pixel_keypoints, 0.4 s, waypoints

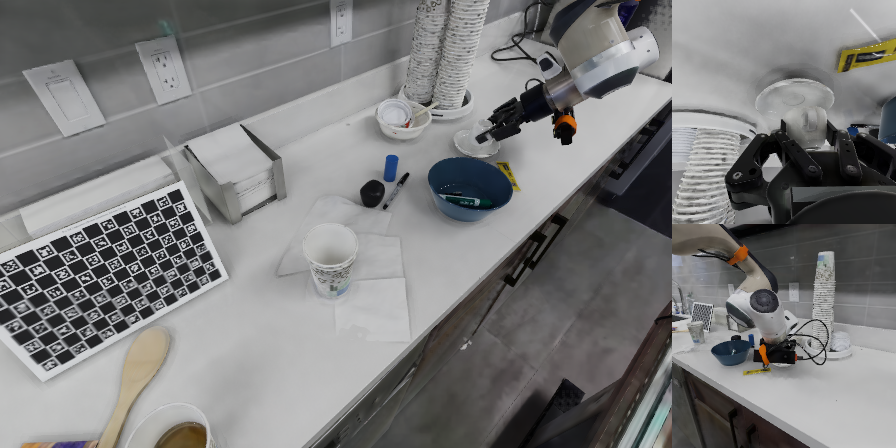R 372 -233 904, -66 33 67, -34 67 -66, 57. Camera 556, 1 -68 -73

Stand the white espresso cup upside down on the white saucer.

R688334525641363509640375539
